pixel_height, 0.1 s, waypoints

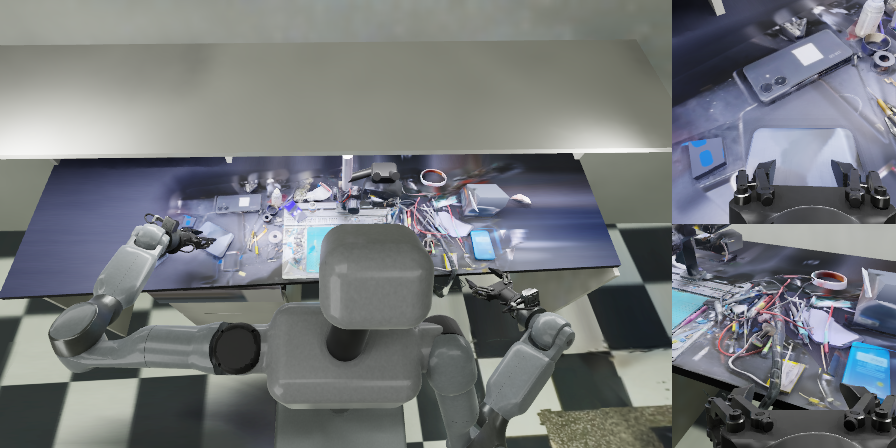R 463 1186 468, -32 58 75, 91 -2 40, 89. L -465 1241 636, 27 82 51, 88 0 -48, 62. Camera 1283, 0 87 48, 100 0 0

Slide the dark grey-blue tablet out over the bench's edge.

L208237040499499500499
